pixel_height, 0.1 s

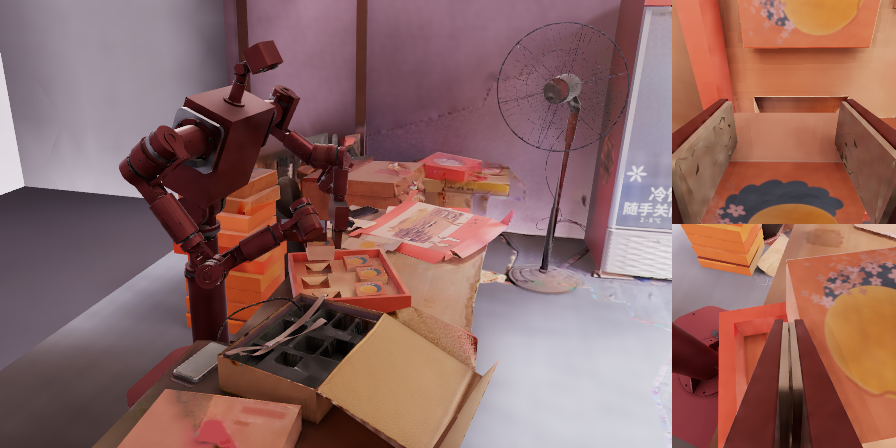R -98 723 1809, 0 68 73, 100 2 -2, 0. L 1 730 1833, -7 100 -2, 14 -1 -99, 45. Camera 846, 0 34 94, 100 0 0

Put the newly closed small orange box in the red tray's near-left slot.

R305245120498499500500 L336244113498499501499
